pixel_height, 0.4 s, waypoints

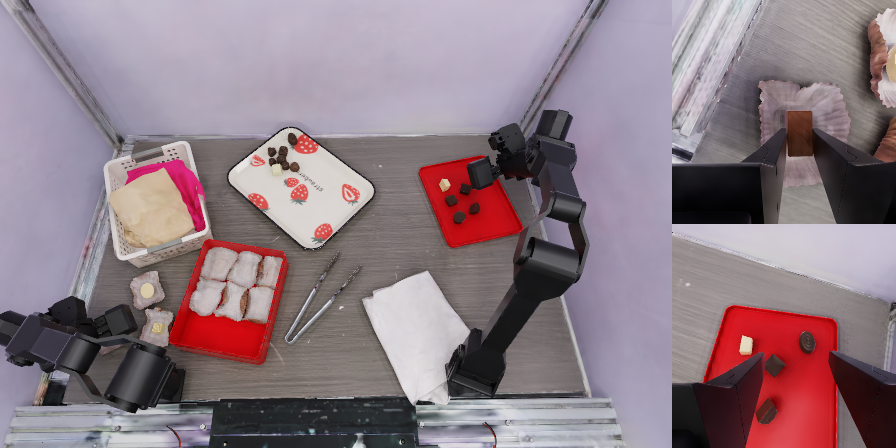R 367 788 593, -20 78 59, 93 -4 38, 50. L -506 890 214, -6 94 35, 89 -10 43, 16. Camera 920, 0 88 48, 100 0 0

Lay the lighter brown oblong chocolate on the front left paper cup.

R490164132500500500499 L106334027500500500494
